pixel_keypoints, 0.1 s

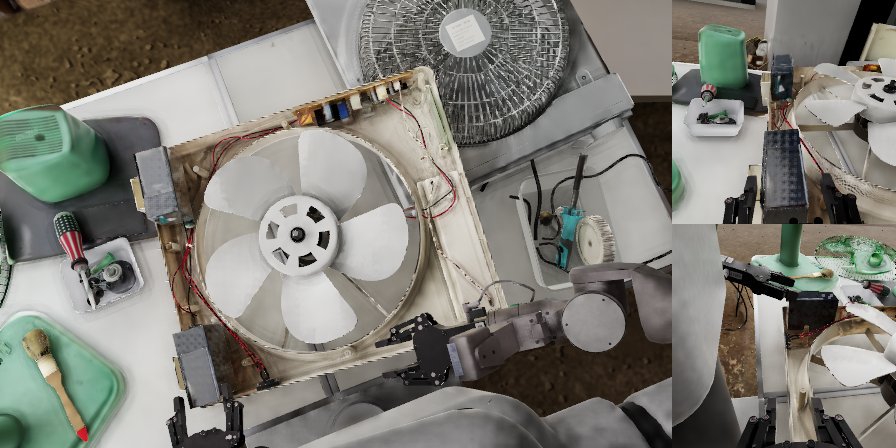R 70 174 854, -87 28 41, -24 -96 13, 31. L -175 233 866, -21 -88 43, 95 -28 -12, 60. Camera 1017, 0 -21 -98

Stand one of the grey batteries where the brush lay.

R634673511554726518545674517 L380873519397735518340757518
